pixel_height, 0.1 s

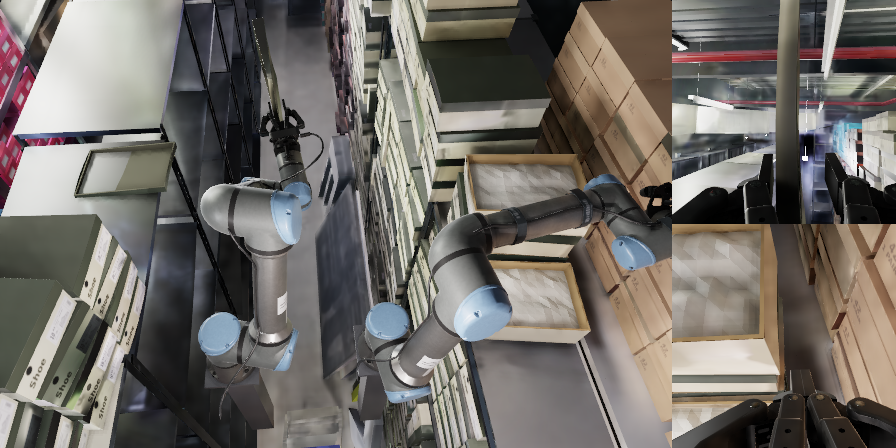R 756 1039 729, 4 77 64, 100 0 -6, 1. L -180 999 1130, -23 -30 92, 97 -6 23, 37. Camera 1449, 0 82 57, 100 0 0

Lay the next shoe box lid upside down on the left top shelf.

R623221411500500500499 L256119394485476522463
